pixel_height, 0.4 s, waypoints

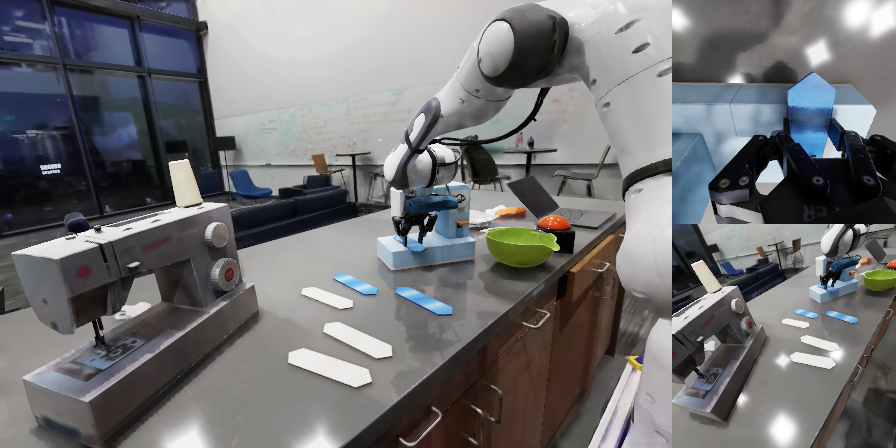R 219 331 985, -4 98 21, -98 0 -19, 49. Camera 414, -2 25 97, 100 7 0

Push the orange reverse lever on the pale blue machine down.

R413240090500500501523
